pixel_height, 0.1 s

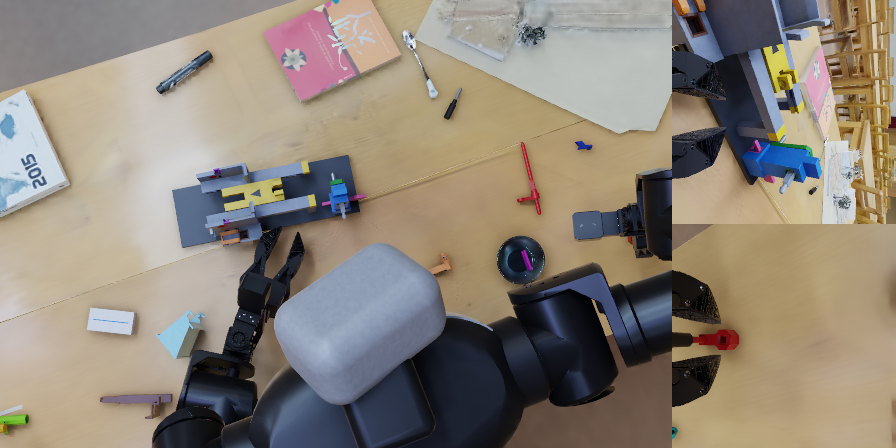R 571 1358 199, 26 96 2, -5 0 100, 32. L -91 1360 201, 31 42 86, 94 0 -34, 28. Camera 1403, 0 99 16, 100 0 0

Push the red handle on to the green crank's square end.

R638236044500500500501 L288235042500500500502
